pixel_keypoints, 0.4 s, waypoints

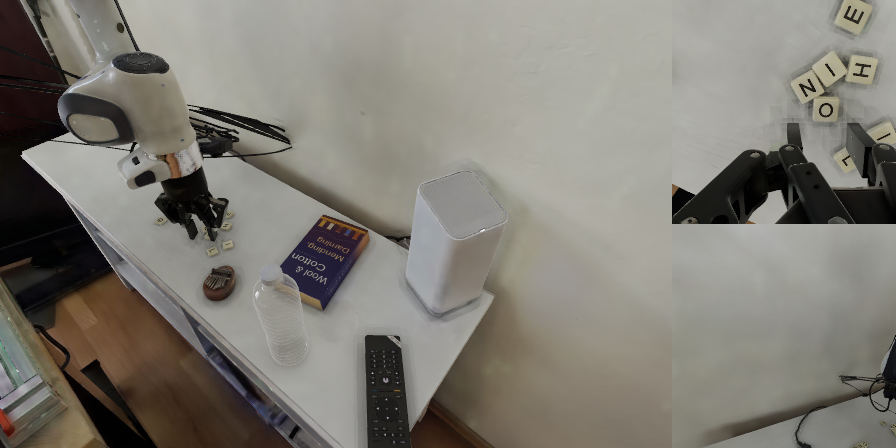R -271 18 763, 0 72 70, 99 10 -11, 35. Camera 563, -3 -72 -70

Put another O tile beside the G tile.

R356447521363513518385516517
